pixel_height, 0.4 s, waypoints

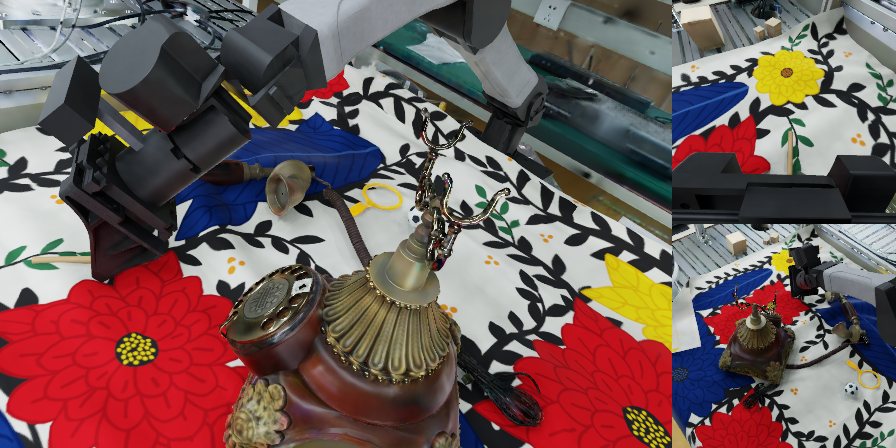R -153 356 343, -68 69 -22, -29 2 96, 37. Camera 369, 14 60 79, 98 -22 0

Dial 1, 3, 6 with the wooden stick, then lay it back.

R094258008500504504501
